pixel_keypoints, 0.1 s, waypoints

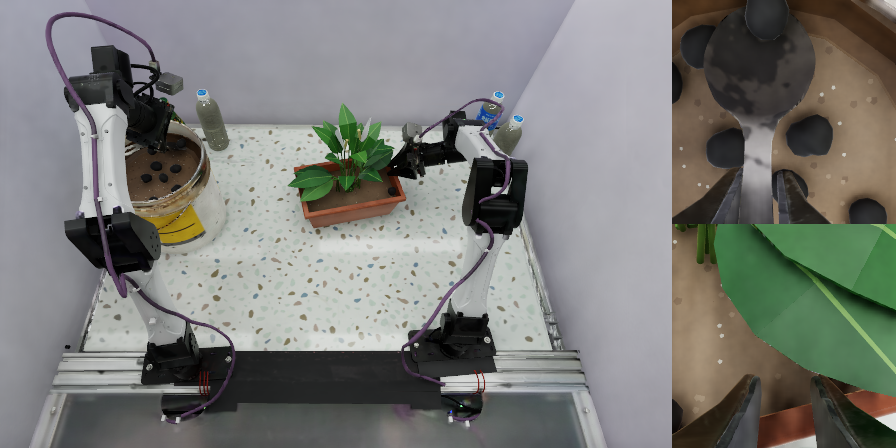R 144 -151 1056, -95 10 30, 2 -93 38, 20. L -395 -177 886, 6 0 100, 93 37 -6, 12. Camera 951, 2 -51 -86

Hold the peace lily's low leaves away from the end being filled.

R599406500554428499553405501 L293360482328377485319373483
